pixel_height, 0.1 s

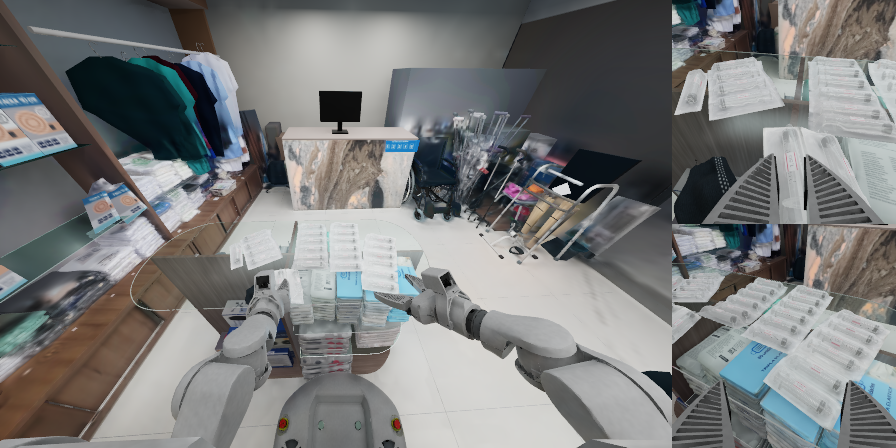R 182 521 342, -40 57 71, 87 0 50, 119. L -193 569 382, -13 58 81, 99 0 16, 27. Base. Camera 632, 0 62 78, 100 -1 0

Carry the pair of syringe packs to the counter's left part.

R393286111500500500499 L279282072500500500496
